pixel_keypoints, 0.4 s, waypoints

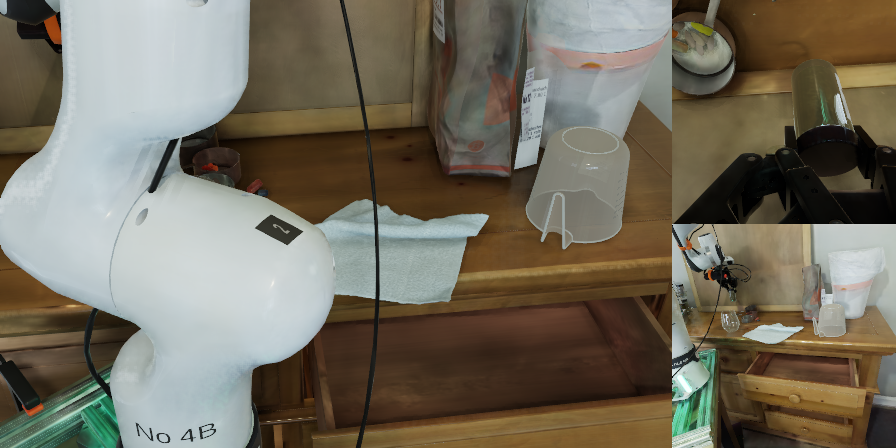R -342 -232 1075, -10 50 86, -99 1 -13, 44. Camera 604, 0 -81 -58

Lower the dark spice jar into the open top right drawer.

R284140416311244419293245424
